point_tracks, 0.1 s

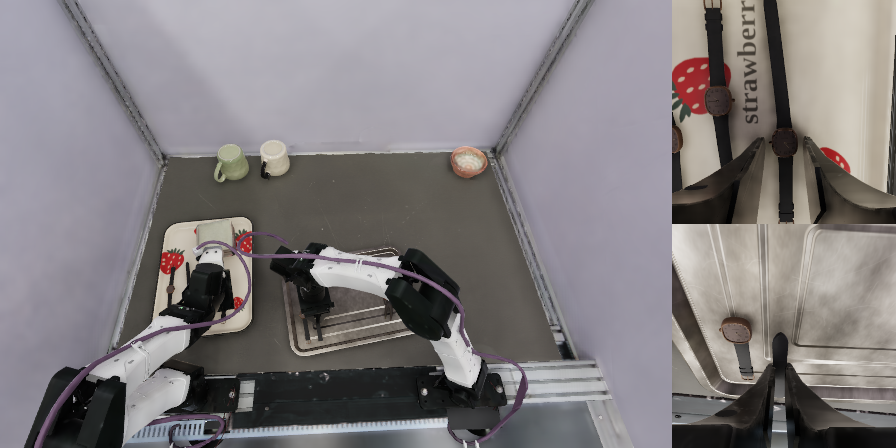R -50 237 903, -3 53 85, 97 -17 14, 9. L -300 184 935, -10 -19 98, 99 -9 9, 31. Camera 918, 1 -53 -85
0: (315.5, 301.0, 0.801)
1: (310.9, 318.2, 0.901)
2: (322.1, 315.8, 0.905)
10: (211.3, 313.5, 0.818)
11: (232.1, 292.6, 0.937)
12: (212.2, 294.8, 0.933)

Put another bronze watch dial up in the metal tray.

0: (314.8, 301.5, 0.809)
1: (313.2, 318.9, 0.909)
2: (320.8, 317.1, 0.911)
10: (211.8, 313.5, 0.821)
11: (232.4, 292.1, 0.940)
12: (212.4, 294.5, 0.936)
